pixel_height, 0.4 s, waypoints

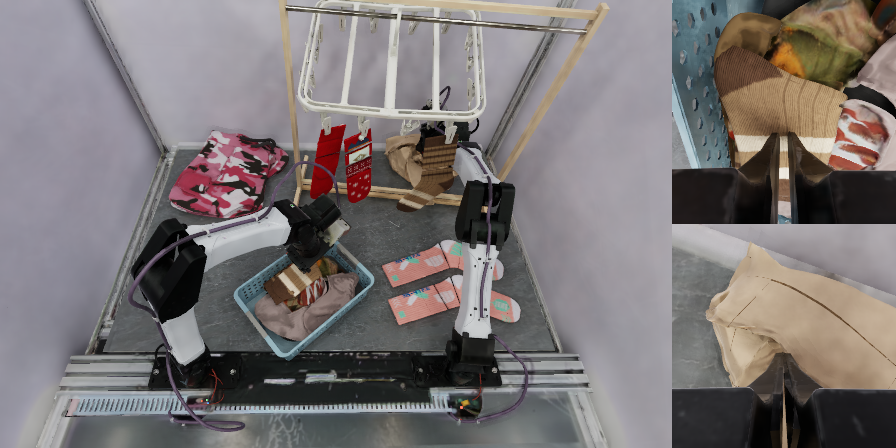R 283 785 858, -36 48 80, 91 1 41, 0. L -61 814 432, 14 97 22, 69 6 -72, 5. Camera 891, 2 82 57, 100 -2 0

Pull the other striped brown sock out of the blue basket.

R422139138498500500500 L302257137504500491495
